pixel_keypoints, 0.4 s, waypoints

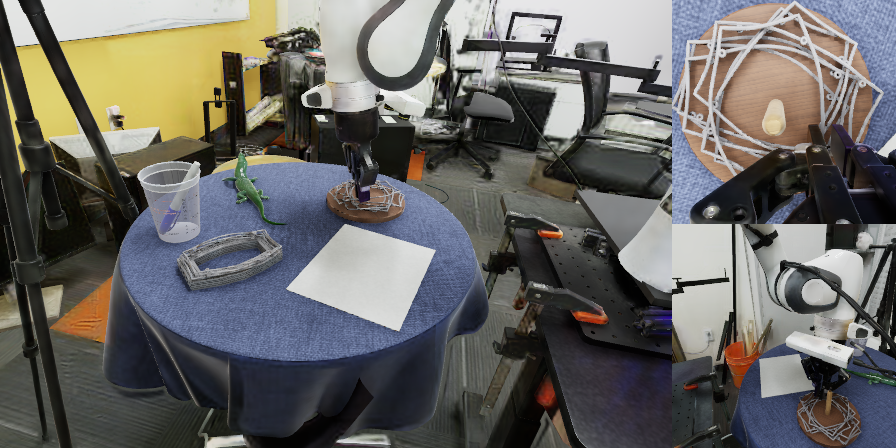R 51 -59 751, 11 83 55, 27 51 -82, 14. Camera 378, 6 -85 -52

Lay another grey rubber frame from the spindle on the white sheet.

R522365502524449502529461503
